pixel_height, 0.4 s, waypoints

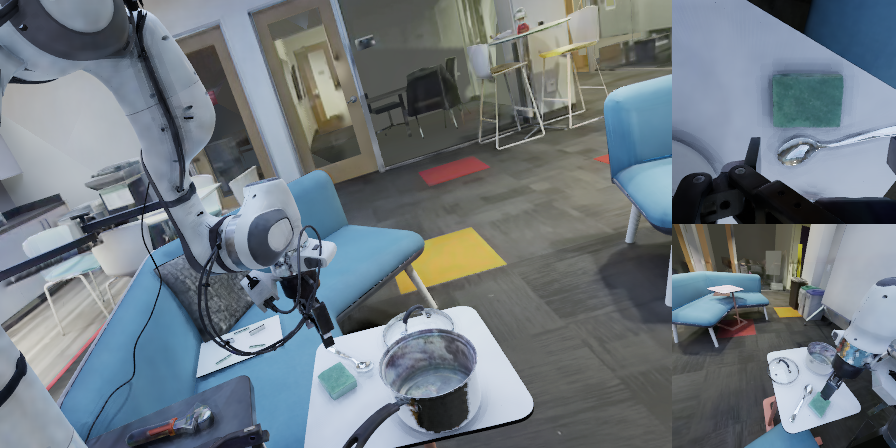R -180 482 726, 0 100 0, -45 0 89, 90. Camera 609, -10 33 94, 96 29 0

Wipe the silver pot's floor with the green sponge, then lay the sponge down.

R321337124500500500500
